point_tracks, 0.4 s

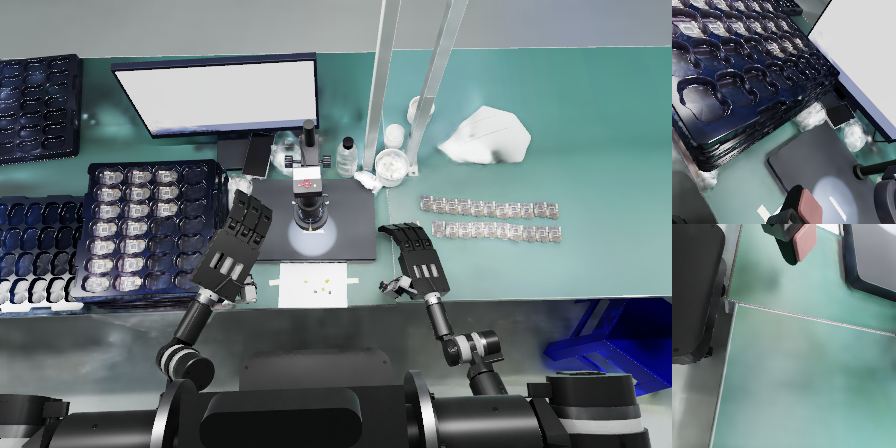R 158 151 1477, -92 -25 30, 38 -44 81, 117, tips -37 85 166, 68 209 226, 65 237 201, 67 256 169. L -241 80 1251, 66 0 75, 32 90 -29, 118, tips -31 -92 165, 54 -217 211, 51 -244 186, 49 -262 153. Camera 1466, 1 -34 -94
0: (428.6, 286.1, 1.441)
1: (382.1, 287.2, 1.421)
2: (395.7, 263.1, 1.533)
3: (-0.037, 0.085, 0.166)
4: (0.068, 0.209, 0.226)
5: (0.065, 0.237, 0.201)
6: (0.067, 0.256, 0.169)
10: (199.0, 258.1, 1.161)
11: (247.8, 281.3, 1.231)
12: (233.2, 231.0, 1.270)
13: (-0.031, -0.092, 0.165)
14: (0.054, -0.217, 0.211)
15: (0.051, -0.244, 0.186)
16: (0.049, -0.262, 0.153)

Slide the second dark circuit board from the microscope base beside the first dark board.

0: (427.5, 286.4, 1.441)
1: (381.0, 284.8, 1.423)
2: (396.1, 262.1, 1.534)
3: (-0.037, 0.085, 0.167)
10: (199.0, 258.2, 1.161)
11: (247.8, 281.3, 1.231)
12: (233.2, 231.1, 1.270)
